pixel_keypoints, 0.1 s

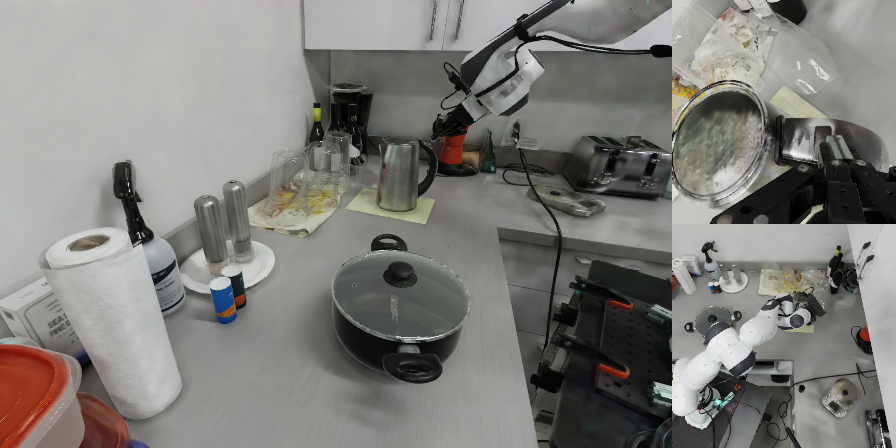R 323 -280 1067, -51 37 78, 86 20 47, 0. Camera 491, 1 -88 -47

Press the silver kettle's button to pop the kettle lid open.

R622344516592374516596377516
